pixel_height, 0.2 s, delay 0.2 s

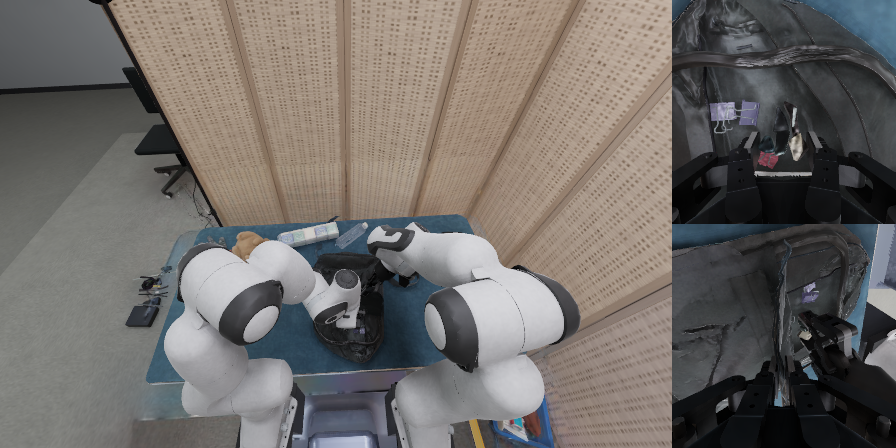R 81 938 456, -52 82 -23, -18 -37 -91, 6. L 9 1038 382, 0 100 -1, -100 0 6, 41. Camera 1091, -3 77 64, 100 3 0

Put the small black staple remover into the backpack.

R366291153500500500494 L347320051500501500519
